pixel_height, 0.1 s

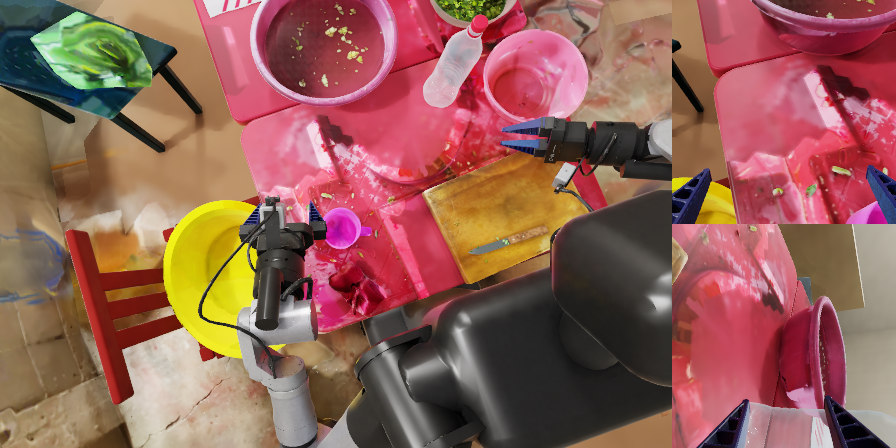R 373 859 292, -93 34 11, -31 -92 26, 50. L -104 837 138, -3 57 82, 100 -1 5, 103. Camera 1031, 0 99 12, 100 0 0

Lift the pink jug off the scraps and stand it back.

R479148169526475495495
